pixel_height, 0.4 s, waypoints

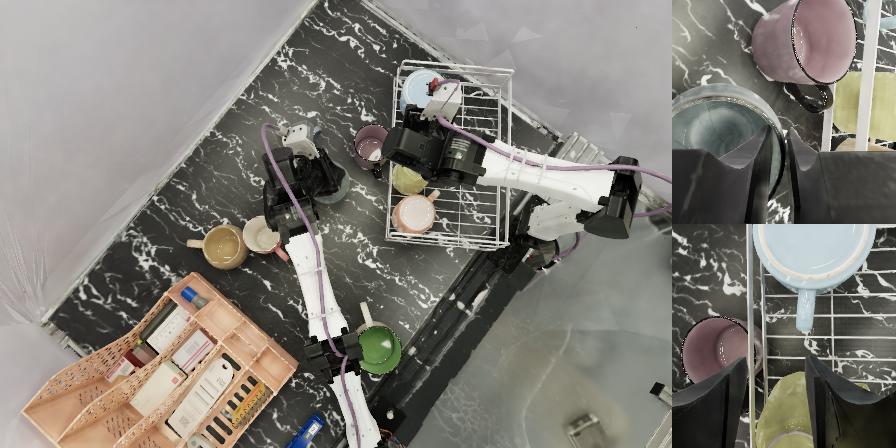R 166 885 317, -1 65 76, 99 11 -8, 43. L 2 936 245, 44 61 66, 82 -58 -1, 7. Camera 1057, 0 99 13, 100 0 0

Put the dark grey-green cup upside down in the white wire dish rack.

R415135189505491509501 L336166174507494492493
